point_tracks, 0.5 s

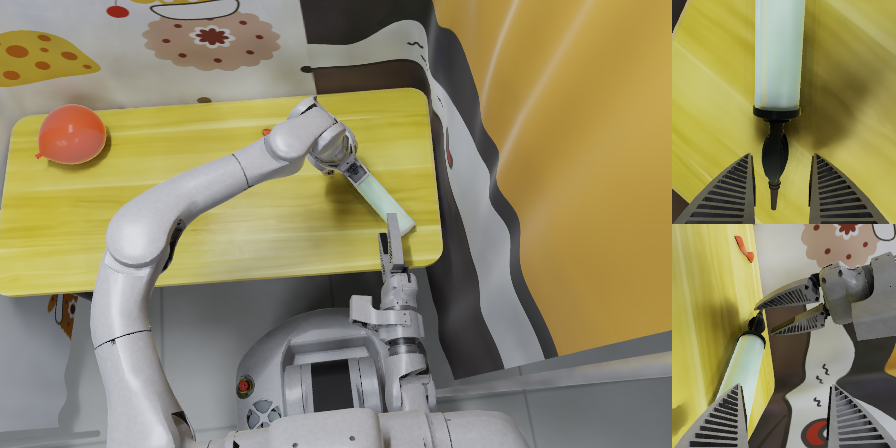R 107 11 1176, -7 -90 44, 11 -44 -89, 82. L 12 -143 1274, 12 5 99, -73 68 6, 57. Camera 1231, -1 -31 -95
0: (394.4, 283.6, 1.123)
1: (383.0, 239.6, 1.221)
2: (392.6, 218.2, 1.130)
10: (334.4, 151.1, 1.155)
11: (328.8, 172.4, 1.276)
12: (353.5, 149.0, 1.272)

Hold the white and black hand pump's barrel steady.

10: (339.2, 151.9, 1.177)
11: (333.4, 171.3, 1.298)
12: (356.4, 150.4, 1.294)
